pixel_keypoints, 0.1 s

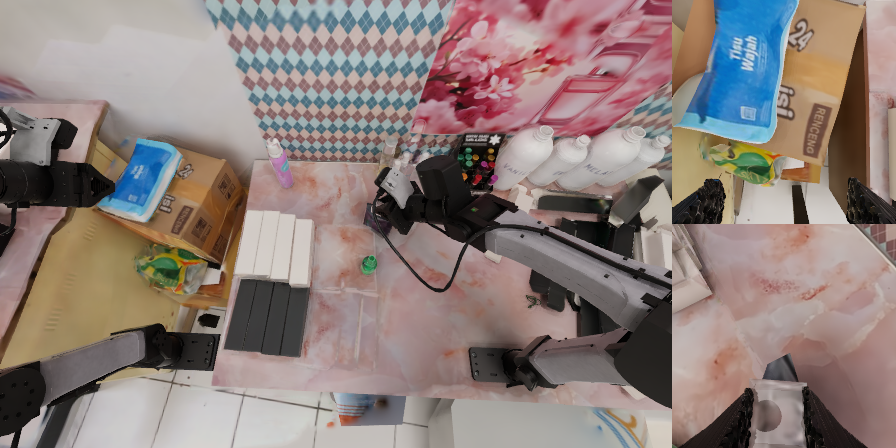R 105 -41 650, -60 -9 80, 54 -78 32, 24. L -427 -66 479, 4 -9 100, 100 4 -3, 59. Camera 712, -2 -37 -93

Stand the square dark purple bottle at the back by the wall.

R590471463541471469545461457 L174438500282445500235443500
